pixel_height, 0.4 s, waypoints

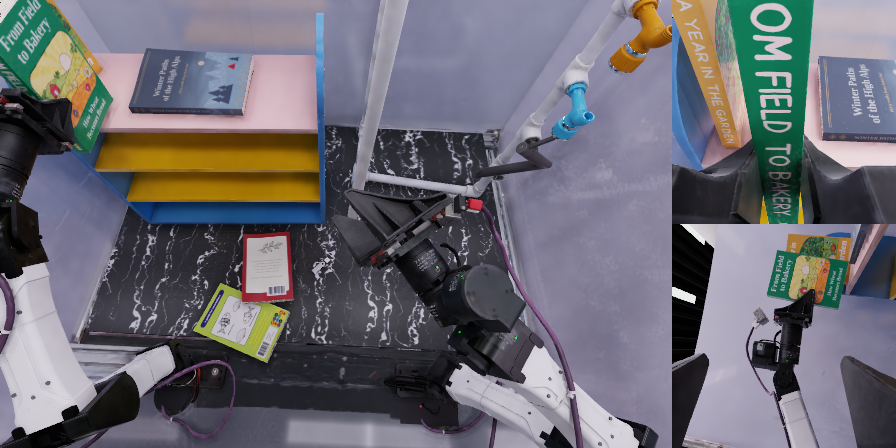R 29 407 220, -58 -20 79, -14 98 15, 96. L -416 394 389, -3 -5 100, 100 -2 3, 23. Camera 903, 2 90 44, 100 -2 0

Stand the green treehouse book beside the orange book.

R350209496500500500499 L053071524505501502477
